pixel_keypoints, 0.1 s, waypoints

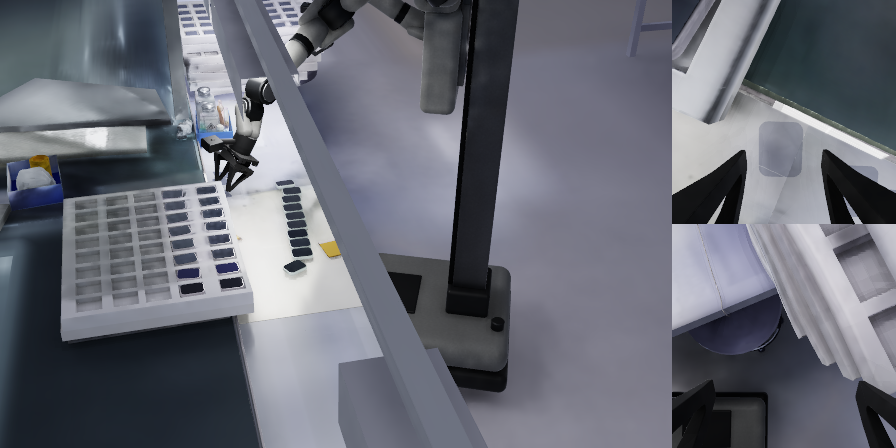R -55 -551 2626, -49 67 55, 20 -54 82, 89. L -278 -102 2093, -45 86 25, -62 -50 61, 48. Base. Camera 1079, 0 -85 -53

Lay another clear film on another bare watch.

R501190500479246500486227500 L409375500381428500396449498 B500500500
